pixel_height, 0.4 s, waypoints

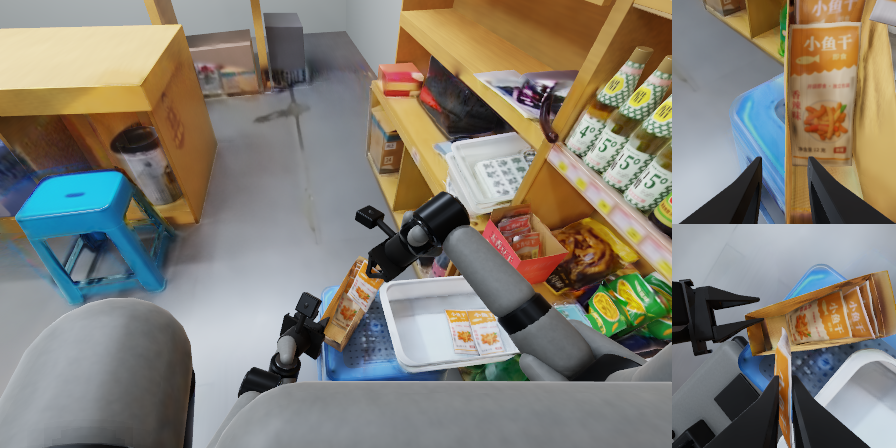R 74 568 414, -46 88 15, 68 24 70, 8. L -39 733 398, 47 45 76, 85 1 -53, 29. Base. Camera 805, 0 72 70, 100 0 0

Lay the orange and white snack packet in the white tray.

R397272237491522519498 L322308098501500500501
